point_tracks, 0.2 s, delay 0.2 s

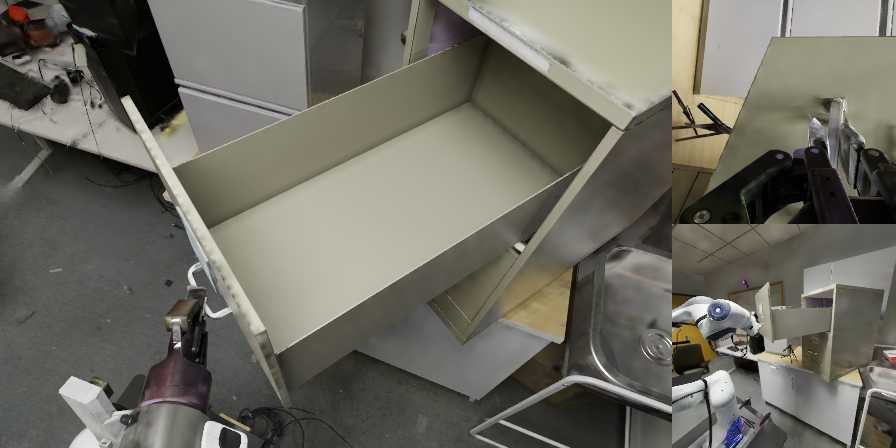R -192 104 612, -5 -66 75, 3 -75 -66, 17. Camera 1104, 1 -56 -83
0: (179.5, 378.6, 0.522)
1: (200.3, 306.9, 0.624)
2: (195.6, 290.2, 0.599)

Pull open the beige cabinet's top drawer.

0: (149.9, 403.2, 0.500)
1: (181.5, 334.1, 0.616)
2: (168.4, 298.7, 0.565)
